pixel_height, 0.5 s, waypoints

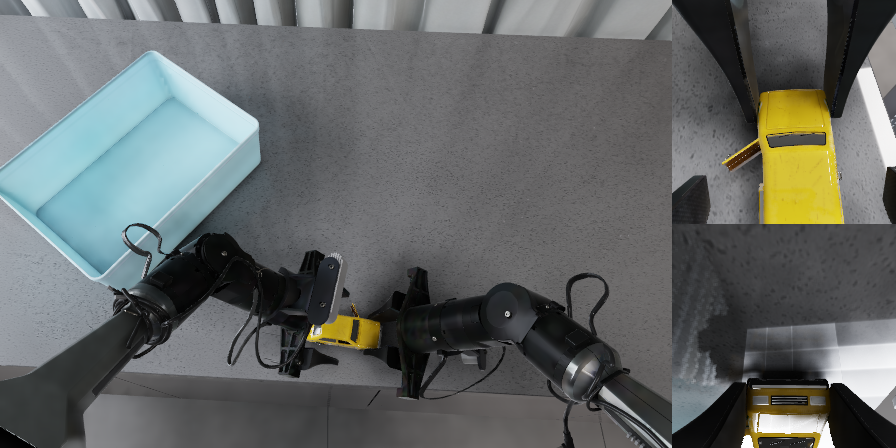R 55 663 140, -60 80 8, -14 0 -99, 42. L -2 652 151, 65 75 -13, -17 -2 -98, 88. Camera 686, 0 91 42, 100 0 0

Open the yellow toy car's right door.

R376335023500500500494 L333312021501501500501
